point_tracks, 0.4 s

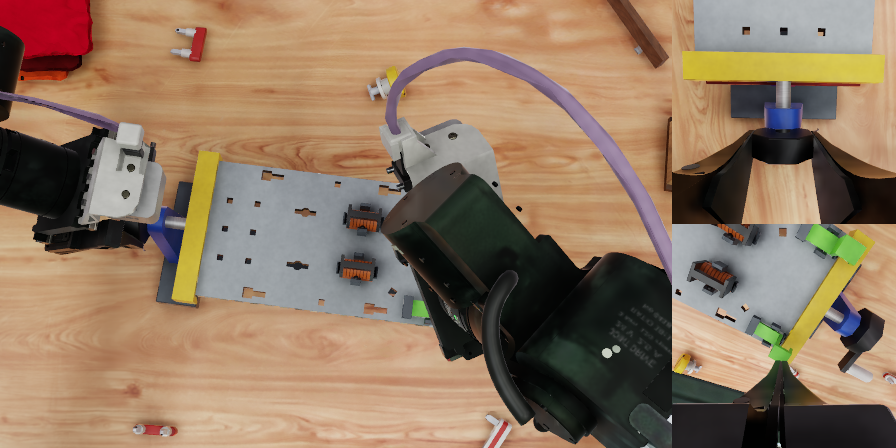R 95 59 587, -15 -16 98, 92 -38 8, 0. L -181 -6 668, 70 25 67, -12 96 -23, 44. Camera 755, 0 -24 -97
0: (511.4, 345.3, 0.469)
1: (442.8, 302.4, 0.586)
2: (465.4, 292.6, 0.587)
10: (7.3, 178.7, 0.587)
11: (131.9, 251.0, 0.660)
12: (145.0, 183.6, 0.675)

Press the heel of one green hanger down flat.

0: (507.9, 350.3, 0.485)
1: (441.6, 306.5, 0.601)
2: (463.6, 297.2, 0.603)
10: (7.3, 178.9, 0.587)
11: (136.5, 227.7, 0.665)
12: (140.5, 206.7, 0.670)
